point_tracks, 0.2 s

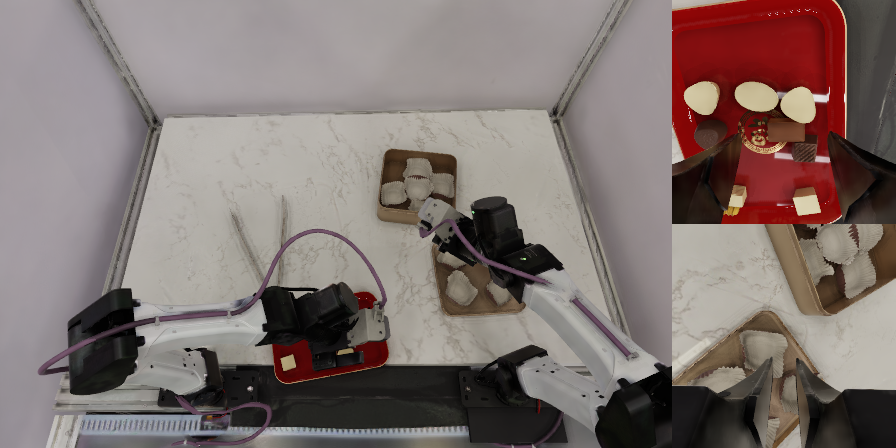R 246 29 929, -32 -22 92, 50 -87 -3, 18. L 1 238 908, 51 36 78, 8 88 -46, 71. Camera 969, -3 -49 -87
0: (492.4, 254.2, 0.819)
1: (450.3, 245.8, 0.930)
2: (459.7, 229.7, 0.929)
10: (303.3, 331.2, 0.814)
11: (338.4, 365.0, 0.887)
12: (335.0, 319.6, 0.929)

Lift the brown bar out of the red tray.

0: (492.5, 254.2, 0.819)
1: (450.3, 245.9, 0.930)
2: (459.7, 229.7, 0.929)
10: (306.7, 331.0, 0.822)
11: (338.9, 363.8, 0.897)
12: (335.5, 322.1, 0.937)
